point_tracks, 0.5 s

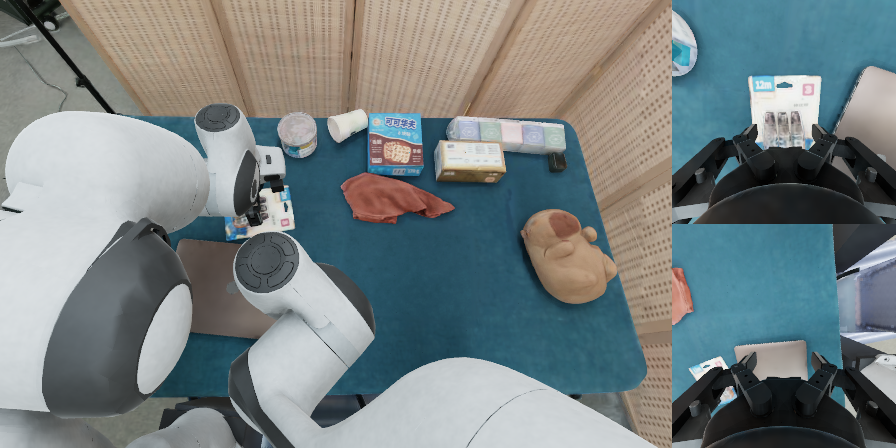R -74 155 681, -1 36 93, -19 92 -35, 85. L -193 -46 870, -2 38 93, 19 91 -37, 85. Camera 832, 1 -37 -93
0: (289.4, 295.0, 0.568)
1: (302.9, 279.1, 0.699)
2: (290.2, 334.3, 0.662)
10: (245.8, 180.6, 0.759)
11: (258.6, 224.6, 0.851)
12: (254.1, 185.9, 0.889)

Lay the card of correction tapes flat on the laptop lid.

0: (334.3, 285.3, 0.568)
1: (338.3, 270.9, 0.699)
2: (329.8, 326.3, 0.662)
10: (249.2, 185.6, 0.786)
11: (261.6, 227.0, 0.879)
12: (257.3, 190.7, 0.916)
